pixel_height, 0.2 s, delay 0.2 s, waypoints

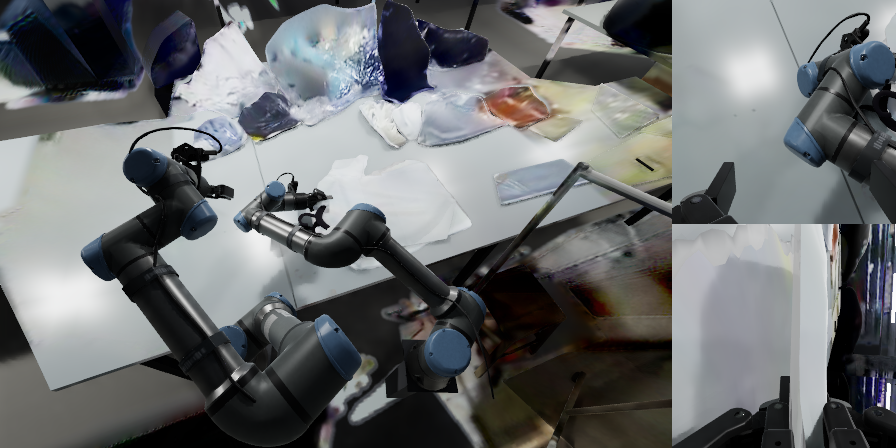R -35 1011 842, 91 27 32, 26 -96 7, 15. L -360 656 556, 2 87 49, 100 -1 -1, 88. Camera 1087, 0 82 57, 100 1 0

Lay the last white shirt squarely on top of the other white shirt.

R329199076500500500513
